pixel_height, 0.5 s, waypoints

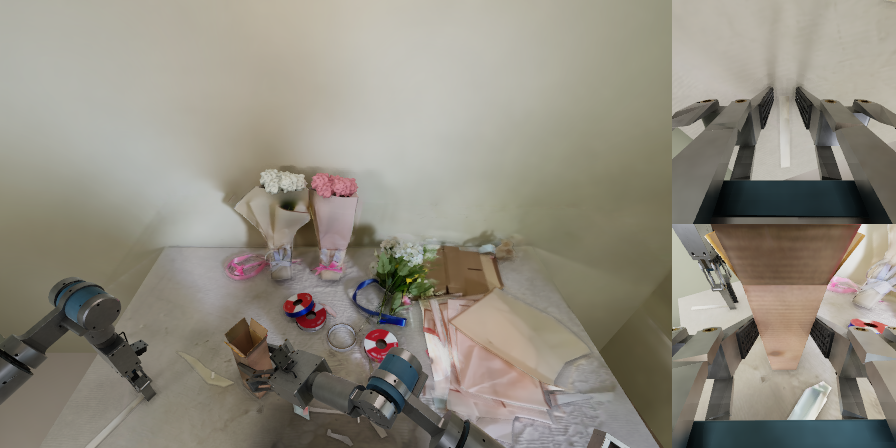R -188 675 393, -69 50 52, 60 0 80, 54. L -468 792 375, 0 100 1, 86 1 -52, 30. Base. Camera 806, 0 61 80, 100 0 0

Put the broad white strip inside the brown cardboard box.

R254357131500500501497 L145389015501502499488 B500500500
